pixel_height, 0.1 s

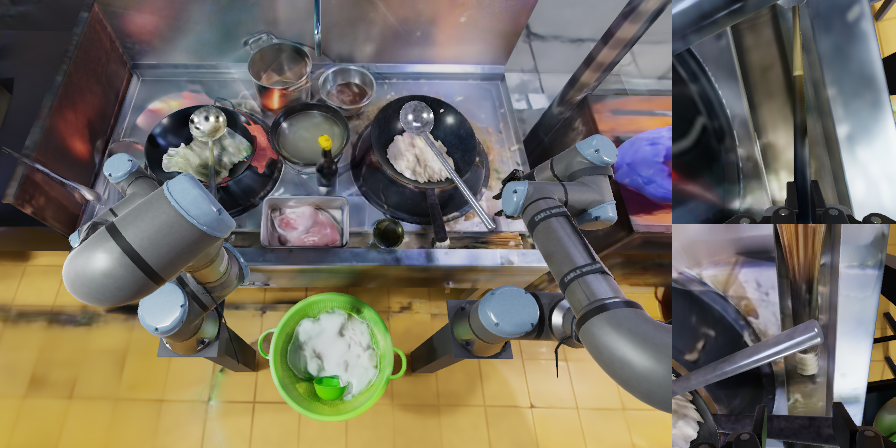R 468 975 529, -33 94 8, -6 6 -100, 49. L -467 1096 517, 10 99 -3, -22 -1 -98, 12. Camera 1202, 1 90 43, 100 -1 0

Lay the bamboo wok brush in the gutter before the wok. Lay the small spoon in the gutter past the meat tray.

R459204237516501482499 L186232045500491500488
